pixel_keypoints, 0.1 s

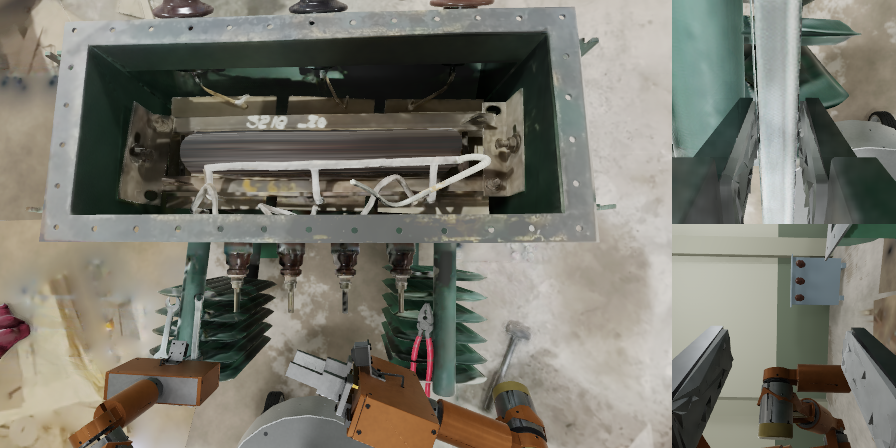R -42 172 444, -94 -33 7, 5 6 100, 38. L -282 271 722, 4 8 100, 100 4 -5, 12. Camera 1404, -5 -7 -100

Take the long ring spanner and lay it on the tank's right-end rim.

R559765500462722505469701495 L308749404355714419345712420
